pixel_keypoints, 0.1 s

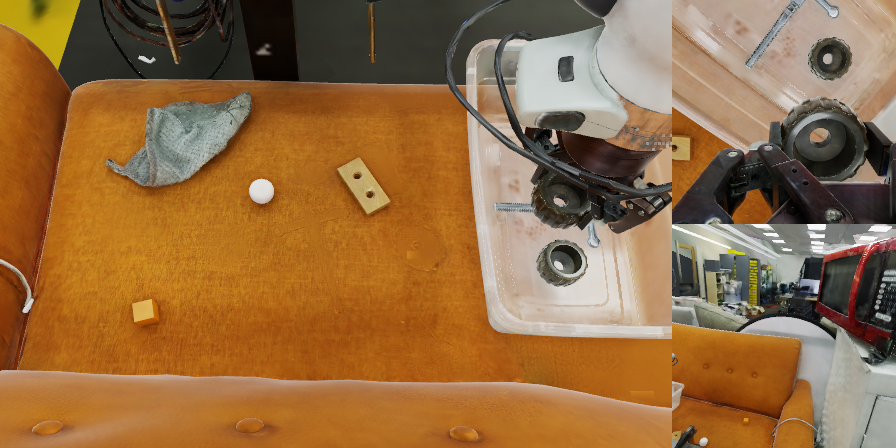R 237 -29 545, 9 37 92, 58 73 -35, 61. Camera 675, 0 -45 -89

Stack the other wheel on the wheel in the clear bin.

R846376509761435498802491519
